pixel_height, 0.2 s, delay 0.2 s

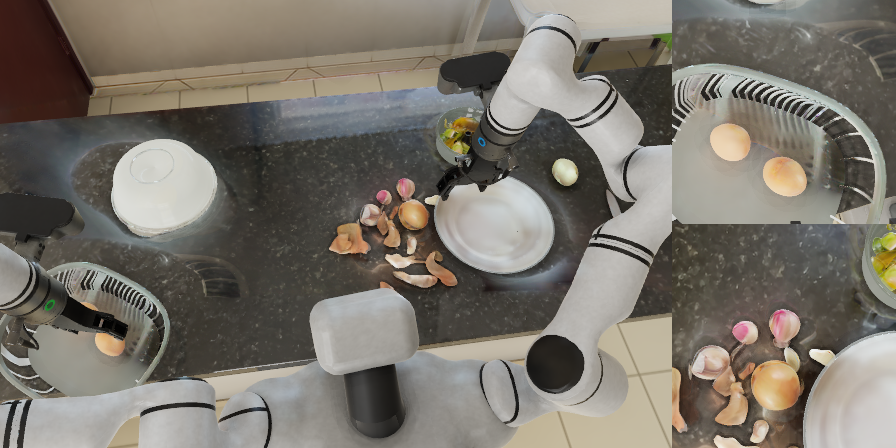R 210 717 505, -5 99 14, 96 1 27, 62. L -338 717 263, 1 99 12, 99 1 -14, 62. Camera 883, 0 85 52, 100 0 0

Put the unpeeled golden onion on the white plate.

R459198162491500497500 L094350159492500500500
